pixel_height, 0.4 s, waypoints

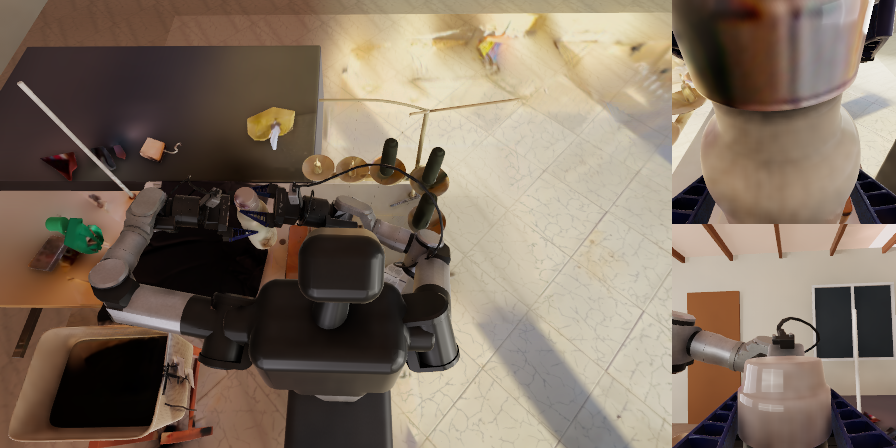R -264 844 510, -91 -42 -2, -2 0 100, 63. L -254 943 510, 97 24 4, 4 0 -100, 90. Camera 1278, -1 89 46, 100 2 0

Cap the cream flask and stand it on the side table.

R246202425500500500459 L256218334500500500459
